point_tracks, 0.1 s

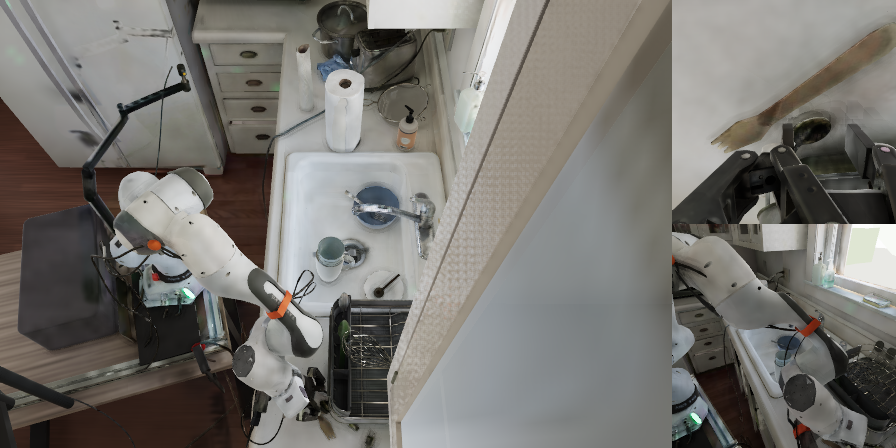R -32 484 1316, 51 53 68, 21 -84 50, 39. Camera 1399, 0 -52 -86
0: (299.5, 389.5, 1.235)
1: (321.8, 414.0, 1.302)
2: (326.7, 391.7, 1.331)

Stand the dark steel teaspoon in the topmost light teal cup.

0: (301.9, 392.6, 1.237)
1: (324.0, 417.4, 1.303)
2: (329.0, 395.0, 1.332)
